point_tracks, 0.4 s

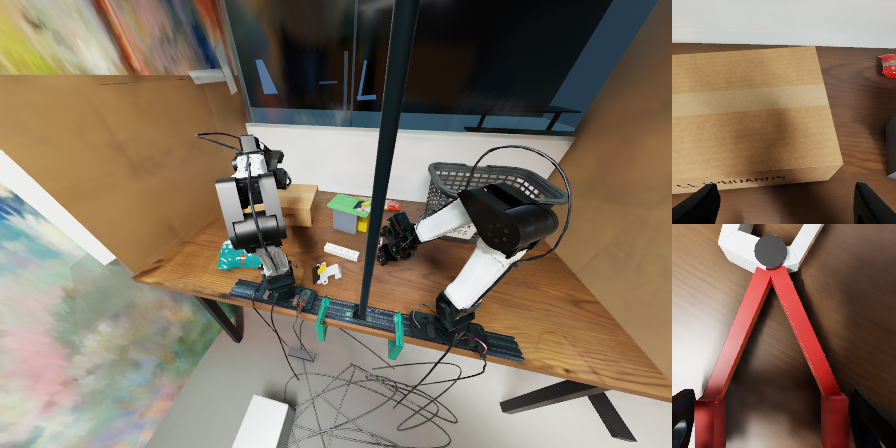R 215 136 785, -12 41 90, 96 -19 21, 81. L -217 -169 753, 17 -6 98, 98 13 -16, 69. Camera 621, 0 -78 -63
0: (400.3, 248.3, 0.676)
1: (376.9, 259.6, 0.774)
2: (398.7, 254.1, 0.795)
10: (265.1, 175.6, 0.635)
11: (292.0, 182.6, 0.746)
12: (271.0, 180.5, 0.760)

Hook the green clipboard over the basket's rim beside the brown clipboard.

0: (401.3, 235.7, 0.650)
1: (375.0, 249.5, 0.746)
2: (401.6, 244.2, 0.769)
10: (265.2, 175.6, 0.635)
11: (292.1, 182.7, 0.746)
12: (271.0, 180.5, 0.760)
